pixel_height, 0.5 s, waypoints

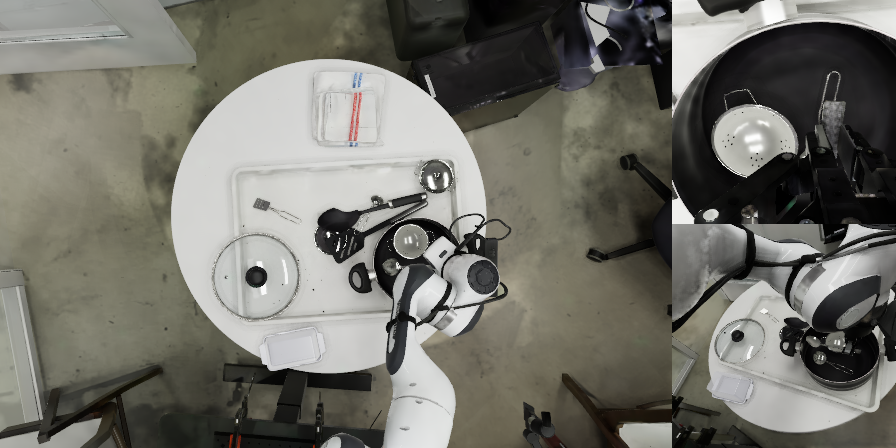R 266 1392 -57, -7 100 2, -2 2 -100, 13. Camera 1526, 0 100 4, 100 0 0

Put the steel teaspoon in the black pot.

R435266048497498498487
